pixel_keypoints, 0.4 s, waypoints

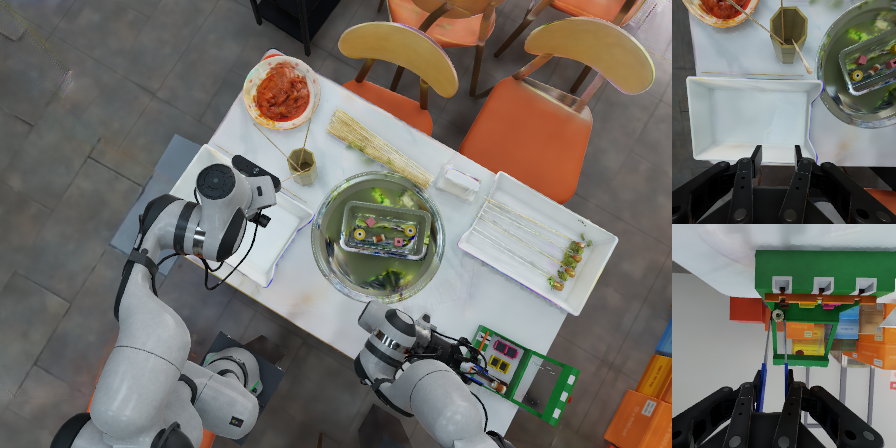R 376 396 1276, 87 49 7, 48 -86 16, 35. L -215 -24 1213, 0 14 99, 86 51 -7, 45. Camera 1475, 0 -14 -99

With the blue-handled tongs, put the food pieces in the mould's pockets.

R605694498642737498649712495 L405473500425496500403476500
